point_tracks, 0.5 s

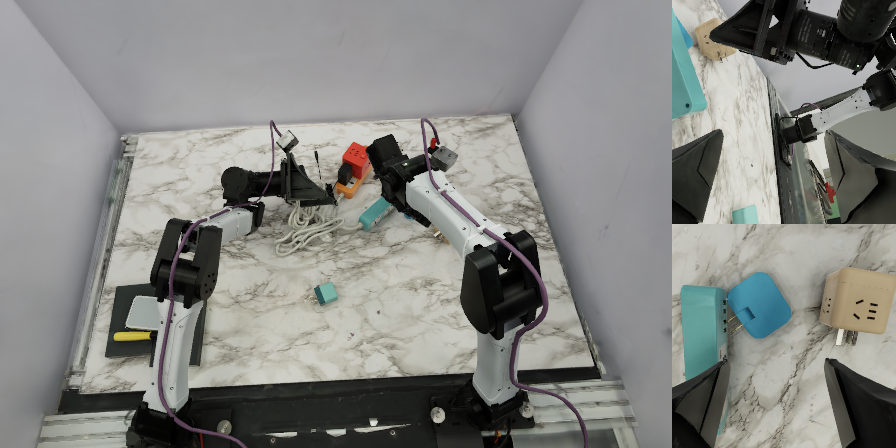R 187 -44 907, 48 -3 88, 73 57 -38, 80. L -25 -65 866, 99 -7 -12, -12 -10 -99, 83. Camera 889, -1 -45 -89
0: (398.5, 204.8, 0.802)
1: (399.2, 193.8, 0.926)
2: (433.8, 217.2, 0.888)
10: (272.4, 199.0, 0.880)
11: (321.0, 190.8, 0.815)
12: (328.0, 198.7, 0.917)

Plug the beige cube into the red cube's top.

0: (428.7, 209.5, 0.771)
1: (423.8, 199.7, 0.897)
2: (456.2, 229.4, 0.863)
10: (274.3, 198.0, 0.883)
11: (322.3, 187.1, 0.817)
12: (329.8, 195.6, 0.919)
